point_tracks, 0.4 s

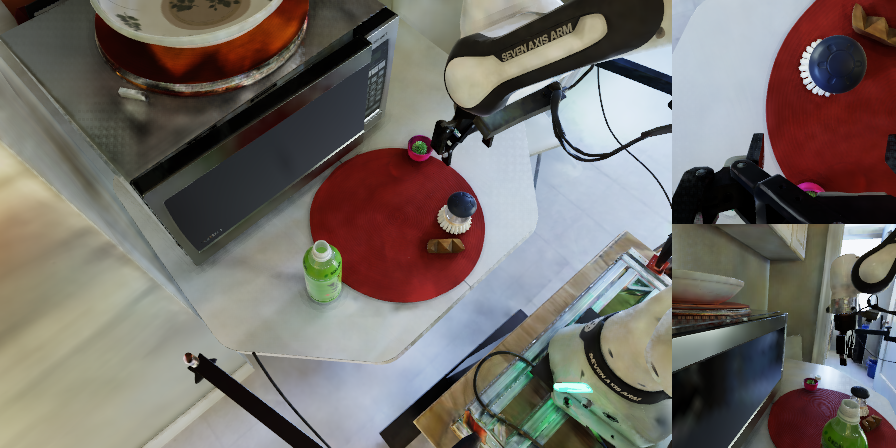R 248 -134 822, 10 57 81, -89 41 -18, 88. Camera 826, 0 -45 -89
0: (476.1, 103.6, 0.725)
1: (489.5, 143.3, 0.832)
2: (442.0, 164.8, 0.813)

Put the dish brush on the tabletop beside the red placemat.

0: (476.6, 127.3, 0.724)
1: (489.2, 166.1, 0.830)
2: (441.0, 186.3, 0.810)
